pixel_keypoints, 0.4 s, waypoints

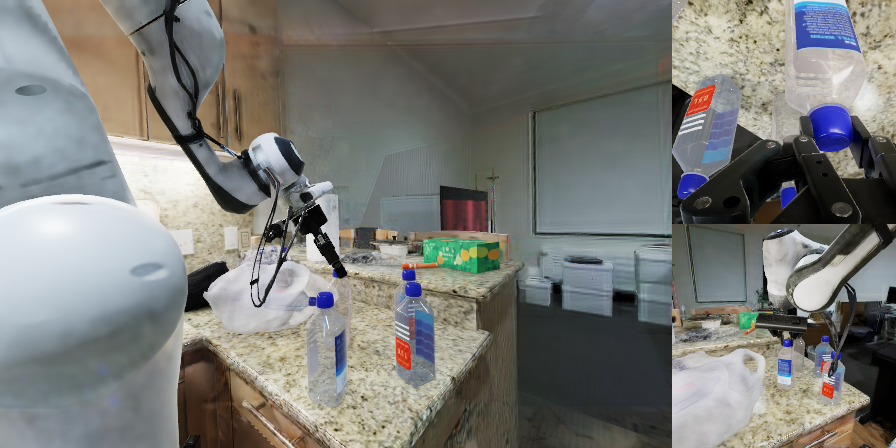R 9 110 639, 51 86 7, -9 -3 100, 31. Camera 319, -4 -100 -4

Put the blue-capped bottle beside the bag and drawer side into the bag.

R511482594514551620514549570
